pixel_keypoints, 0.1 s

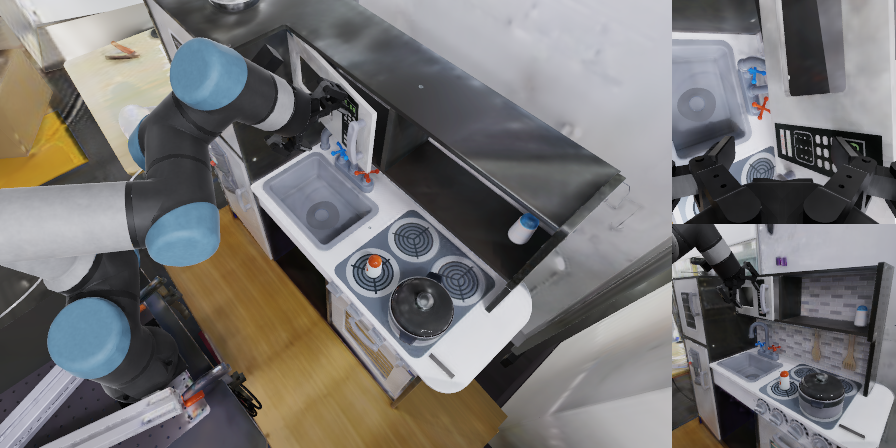R -20 -170 695, 45 0 89, 70 -61 -36, 85. Camera 1313, 0 -52 -85

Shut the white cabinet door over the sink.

R461333503477387505518319502
